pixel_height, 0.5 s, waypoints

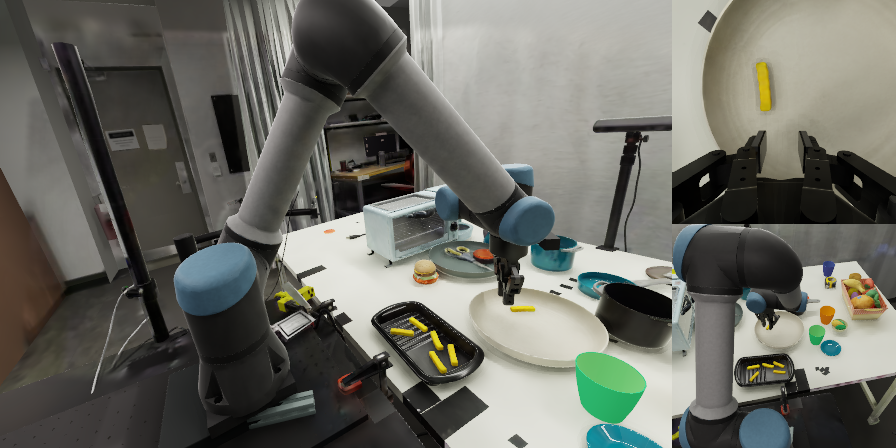R 354 410 570, 0 100 0, -24 0 -97, 30. Camera 478, -4 30 95, 99 14 0

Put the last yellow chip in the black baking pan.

R523291063500497501501
